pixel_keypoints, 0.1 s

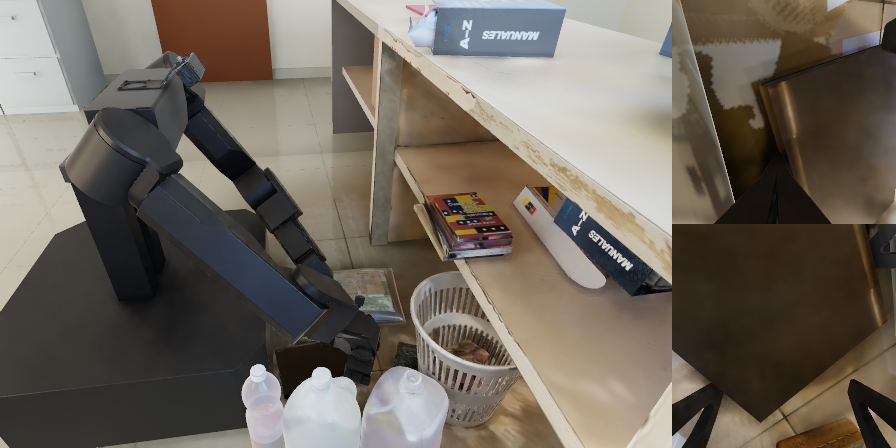R 65 365 1113, -3 59 81, 27 -78 57, 98. L -8 320 1209, 16 98 13, 1 13 -99, 0. Camera 573, 0 -83 -56

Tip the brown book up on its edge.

R528670504519722508528664502 L492603491499665488499661489
